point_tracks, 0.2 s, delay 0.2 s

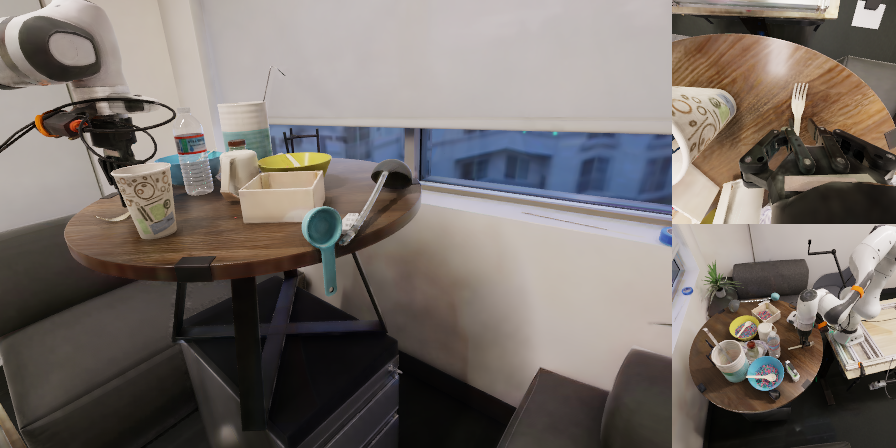R -413 -44 709, 5 92 38, -83 -18 53, 30. Camera 223, -6 -93 -37
0: (114.9, 142.1, 0.663)
1: (138.5, 203.9, 0.695)
2: (125.6, 200.3, 0.722)

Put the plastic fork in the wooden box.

0: (119.1, 147.2, 0.672)
1: (142.0, 208.1, 0.703)
2: (130.0, 204.6, 0.731)
